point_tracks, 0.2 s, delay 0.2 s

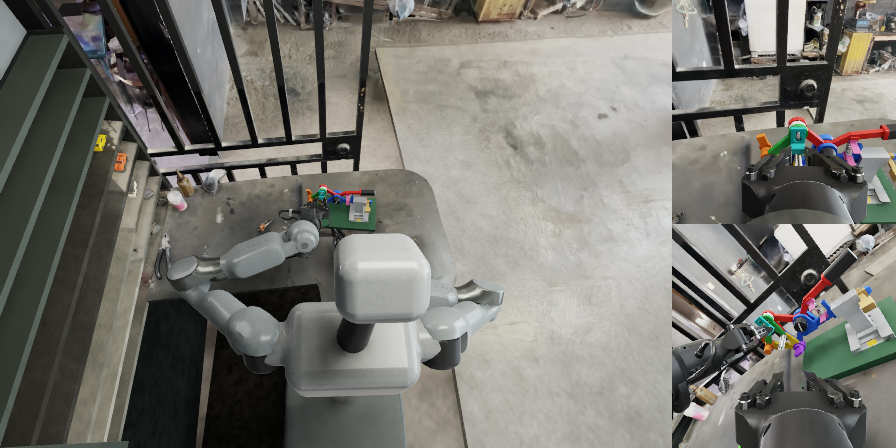R -2 21 1308, -41 -57 71, 74 24 63, 26. L -53 -93 1339, 14 -49 86, 99 9 -11, 20. Camera 1283, 0 -49 -87
0: (350.2, 250.9, 1.223)
1: (330.5, 228.4, 1.294)
2: (340.1, 231.3, 1.322)
10: (315.2, 214.0, 1.236)
11: (326.8, 199.1, 1.336)
12: (316.2, 198.1, 1.341)

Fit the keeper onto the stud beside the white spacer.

0: (350.2, 250.9, 1.223)
1: (330.5, 228.4, 1.293)
2: (340.2, 231.4, 1.323)
10: (315.7, 212.1, 1.240)
11: (324.8, 197.3, 1.342)
12: (319.4, 196.8, 1.344)
